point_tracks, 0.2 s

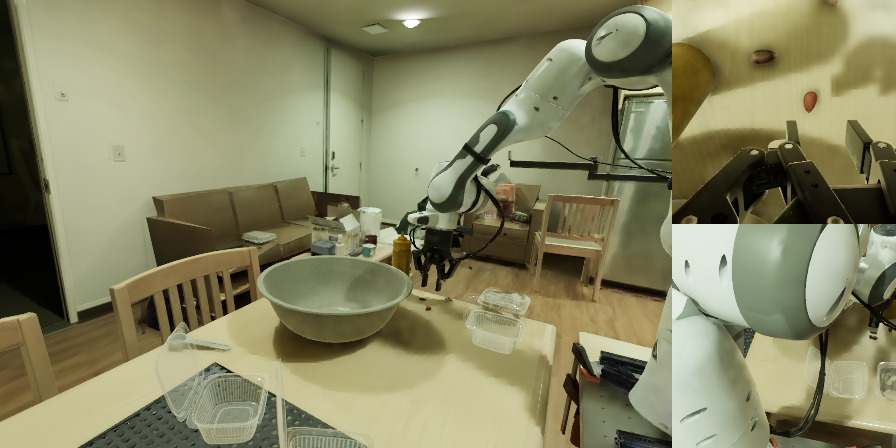R 273 174 971, -10 98 14, 73 17 -67, 39. Camera 463, 2 -97 -23
0: (437.4, 243.9, 0.954)
1: (422.1, 282.0, 0.991)
2: (441.0, 287.9, 0.951)

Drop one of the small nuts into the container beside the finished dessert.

0: (437.2, 247.1, 0.956)
1: (422.1, 285.0, 0.993)
2: (440.8, 291.1, 0.954)
